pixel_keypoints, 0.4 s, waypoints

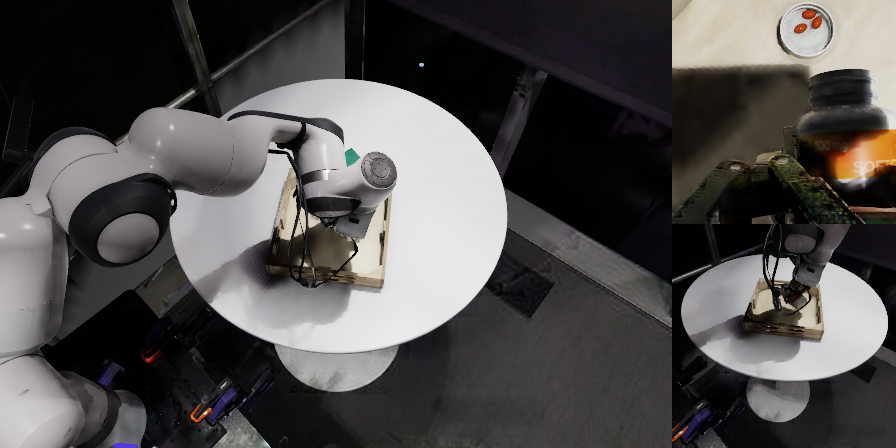R 13 -12 1141, -18 24 95, 84 -46 28, 55. Camera 1017, 0 -55 -84

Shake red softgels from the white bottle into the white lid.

R518497502498513508510504498
